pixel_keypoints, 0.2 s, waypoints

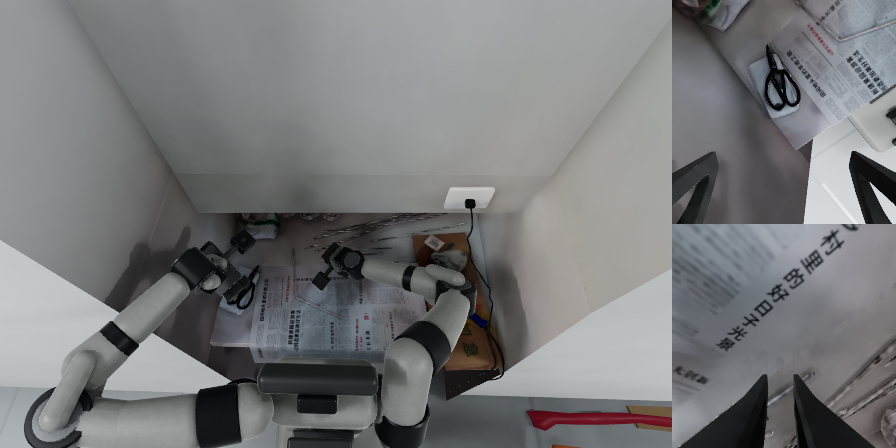R 17 134 1306, 5 27 96, -75 -62 22, 17. L -266 121 970, 3 20 98, 73 67 -16, 89. Camera 1241, -2 -50 -87

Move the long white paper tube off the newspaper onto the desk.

R474578477485584483471580479
